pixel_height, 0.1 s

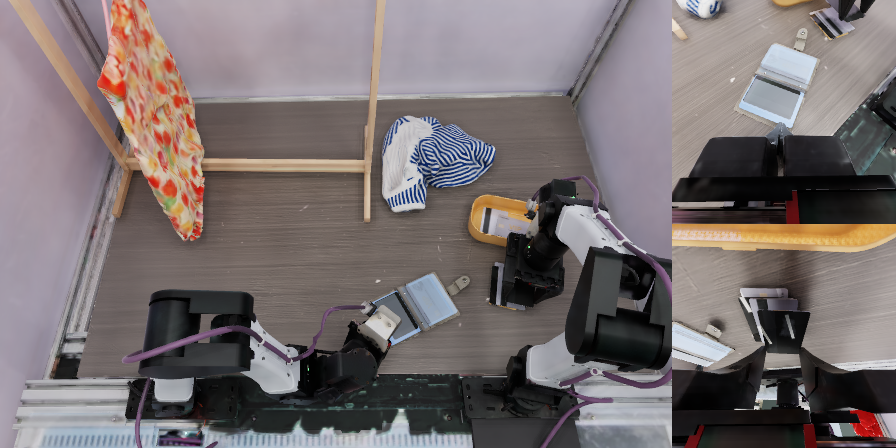R 338 920 367, -2 100 2, 97 2 -25, 53. L 68 940 283, 63 42 66, 74 -5 -67, 0. Camera 960, -2 87 50, 100 3 0

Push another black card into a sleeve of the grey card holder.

R523289048499500499496 L380342007498502507500
